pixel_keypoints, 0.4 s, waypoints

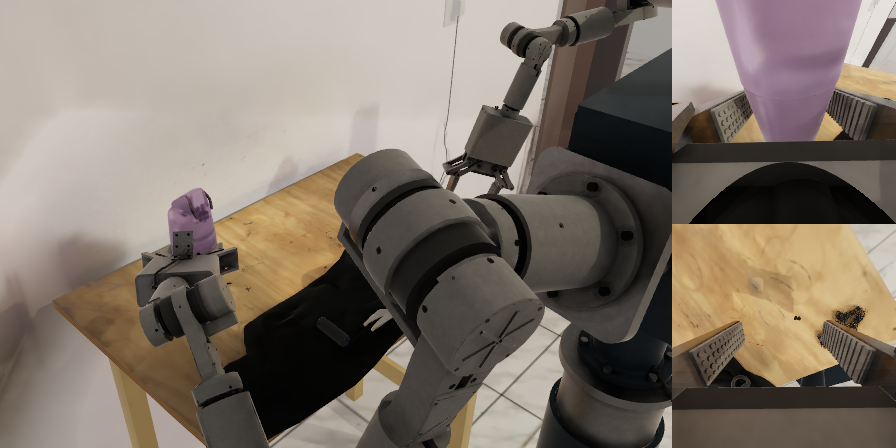R 265 -45 1313, -30 82 49, 95 21 24, 78. L -219 44 1008, -8 -20 98, 100 -5 7, 69. Camera 750, 0 -84 -55

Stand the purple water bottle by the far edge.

R654391500606459499652476501 L365497634397473616358477622
